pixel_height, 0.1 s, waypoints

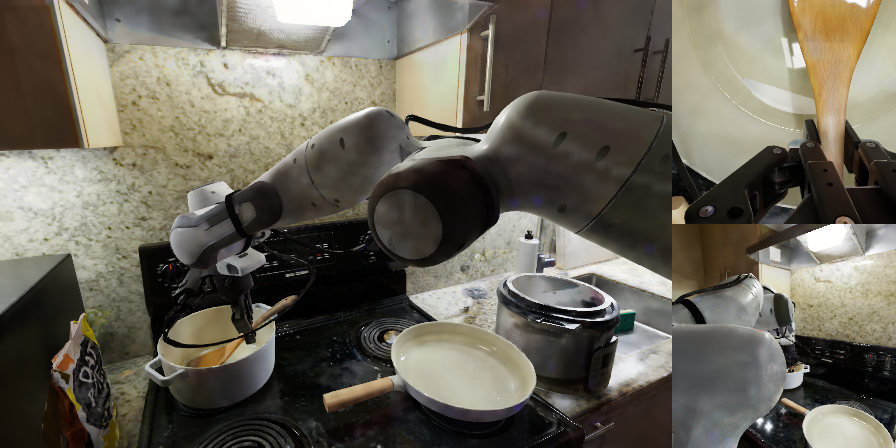R -208 427 671, 15 99 2, -18 1 98, 20. Camera 584, -1 25 97, 100 3 0

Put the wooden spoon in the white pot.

R250335159501499500520
